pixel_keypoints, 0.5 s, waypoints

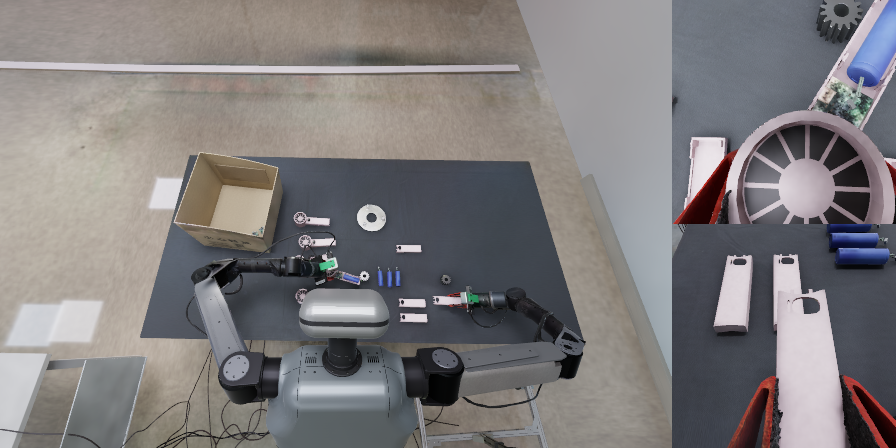R 464 310 1152, -83 16 53, 5 -93 36, 32. L -29 193 1173, 54 18 82, 25 90 -37, 57. Camera 1246, 2 -39 -92

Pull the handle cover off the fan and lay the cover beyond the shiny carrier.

R642617550611622551611615541 L475568500494577506492564494
